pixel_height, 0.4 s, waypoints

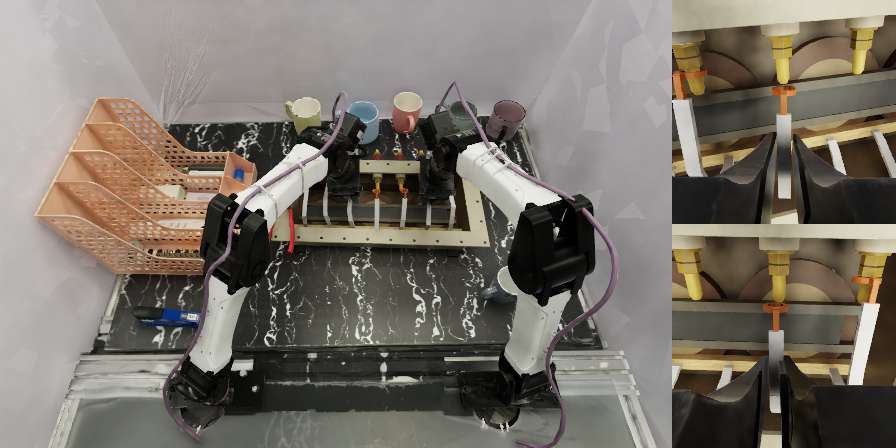R 206 748 509, -1 93 36, 100 3 -4, 10. L 20 746 521, 23 90 37, 97 -21 -10, 10. Camera 847, -2 86 51, 100 2 0

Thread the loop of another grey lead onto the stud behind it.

R429197097503501498490 L351193099505500500490
